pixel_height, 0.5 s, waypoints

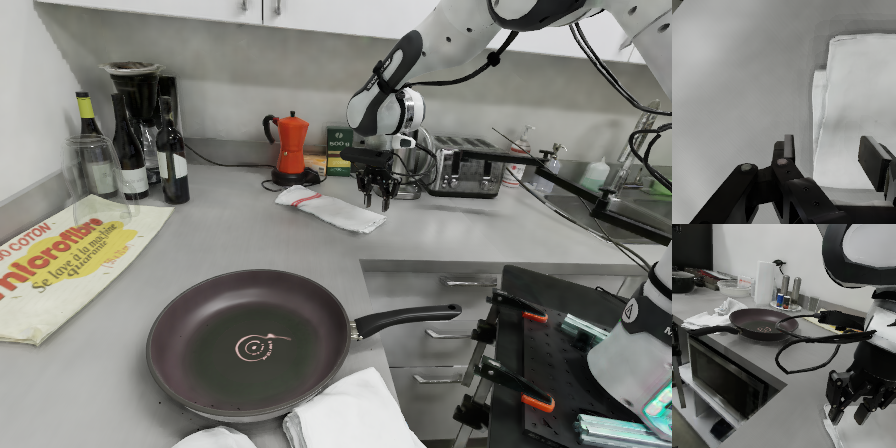R 152 406 923, 8 99 -6, -78 10 61, 51. Camera 477, 4 46 89, 100 -9 0

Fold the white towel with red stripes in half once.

R375222017499500499499
